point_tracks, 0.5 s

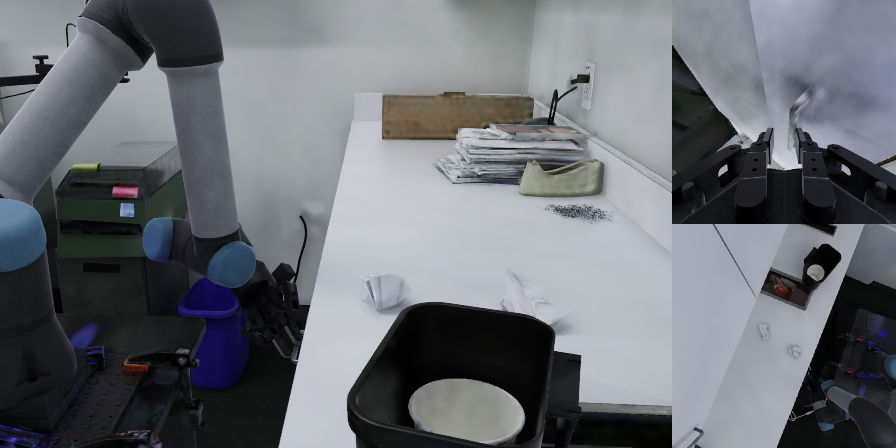R -80 197 1118, 51 67 -54, 65 -71 -28, 23. Camera 409, 0 -95 -31
0: (256.0, 289.7, 1.182)
1: (280.2, 350.3, 1.124)
2: (296.2, 333.3, 1.112)

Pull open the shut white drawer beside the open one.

0: (235.5, 283.1, 1.181)
1: (252.5, 346.9, 1.126)
2: (270.9, 332.3, 1.116)
